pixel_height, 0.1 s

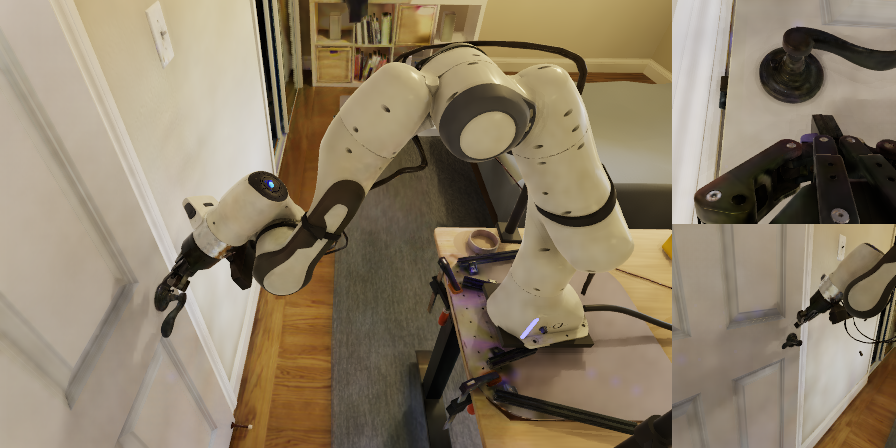R -350 660 519, -71 71 -2, 1 -1 -100, 2. Camera 859, 0 69 72, 100 0 0

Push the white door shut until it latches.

R166279200502498501501
